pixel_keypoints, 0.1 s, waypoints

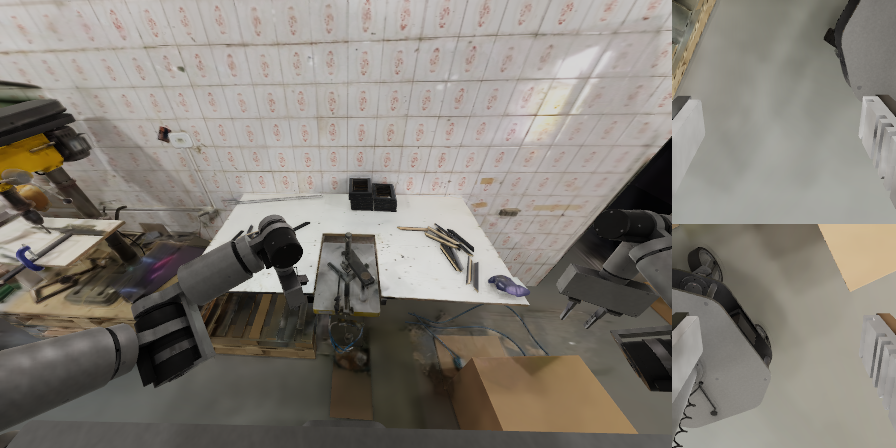R 658 262 626, -7 87 49, 88 29 -38, 45. L -129 230 692, 3 76 65, 44 57 -69, 45. Base. Camera 779, -2 -77 -64

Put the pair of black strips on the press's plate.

R766594500725635498751649503 L451577499462628495454599504 B515500501
